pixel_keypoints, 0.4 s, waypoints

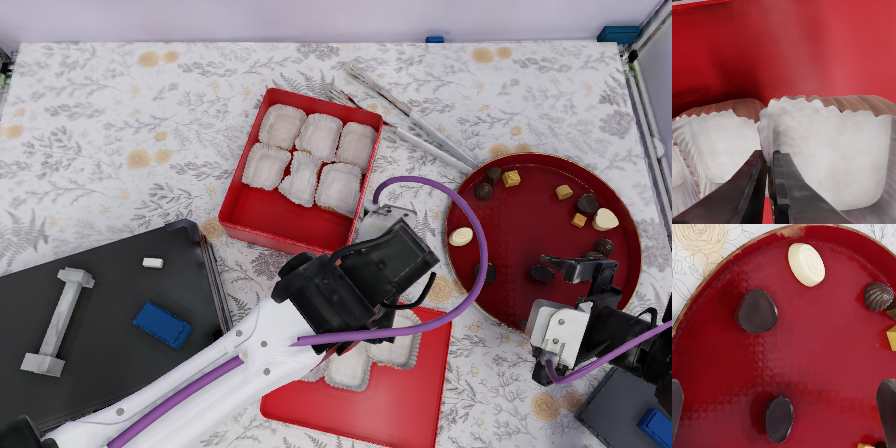R 254 89 631, -64 -29 71, 20 -96 -21, 88. L 46 124 655, 26 8 96, 94 23 -27, 2. Camera 755, 1 -34 -94

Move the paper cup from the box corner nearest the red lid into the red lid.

R801669500 L533719510558688509546683507
